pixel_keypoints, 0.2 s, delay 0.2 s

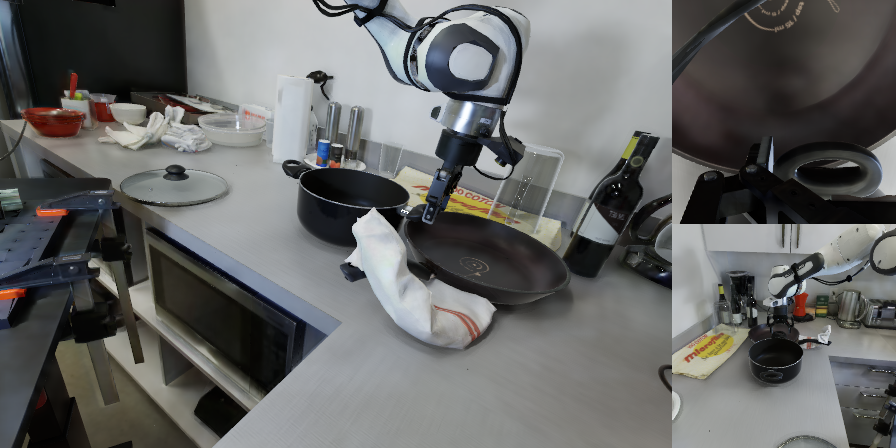R 191 -15 649, -20 88 44, -50 29 -81, 88. Camera 342, 13 -89 -43

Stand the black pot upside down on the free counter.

R608410531596484527581508532
